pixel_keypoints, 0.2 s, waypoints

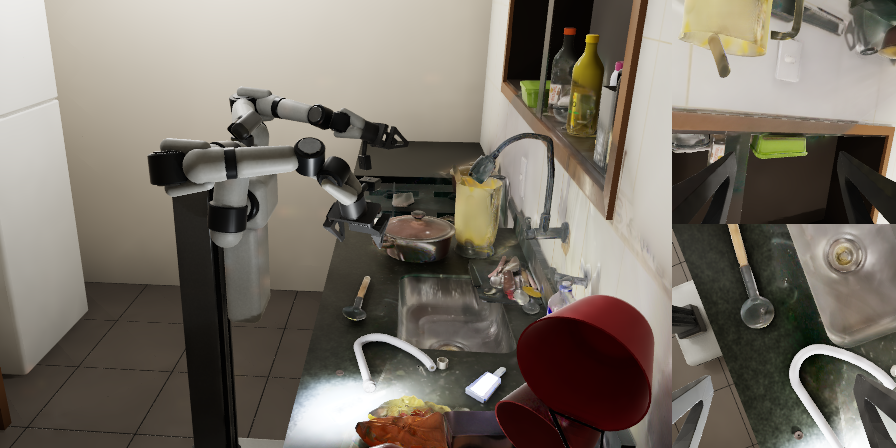R 56 35 1479, 19 72 67, 90 16 -41, 90. L 188 -241 1961, 87 24 44, -40 -19 90, 64. Base. Camera 785, 0 -94 -34

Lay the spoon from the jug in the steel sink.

R516464500504517499546530501 L533378496561391494574394497 B500500500
